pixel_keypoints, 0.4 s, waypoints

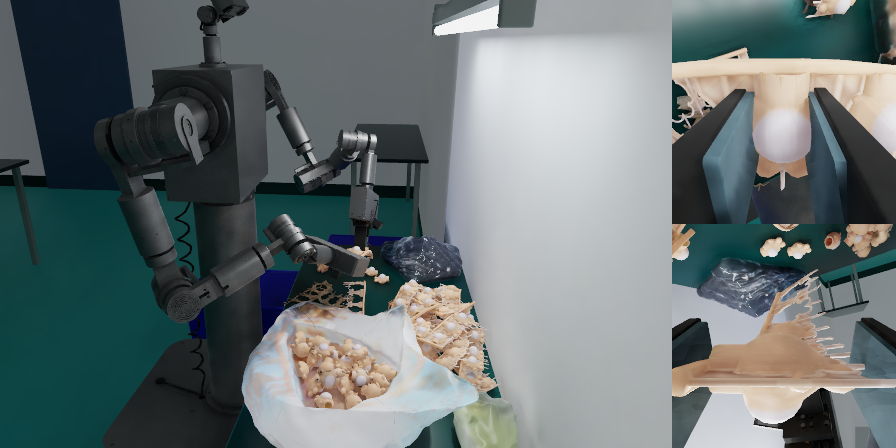R 33 85 1297, 36 9 93, -86 -35 37, 56. L 67 59 1368, -10 99 -7, -27 -10 -96, 18. Camera 715, 0 -94 -34

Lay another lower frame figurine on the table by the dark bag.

R495543500519550506507542494 L530457502524522508526523495
